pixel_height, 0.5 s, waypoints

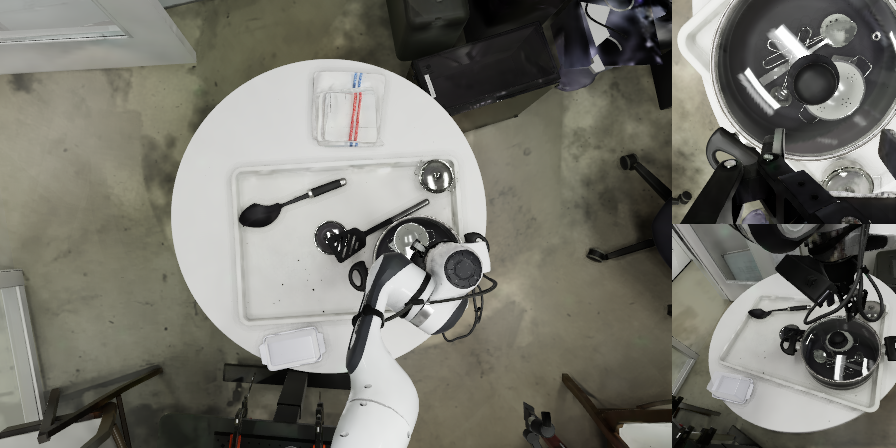R 231 1269 -29, 2 100 3, -82 0 57, 68. Camera 1526, 0 100 4, 100 0 0

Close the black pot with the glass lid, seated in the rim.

R431262265496500503499
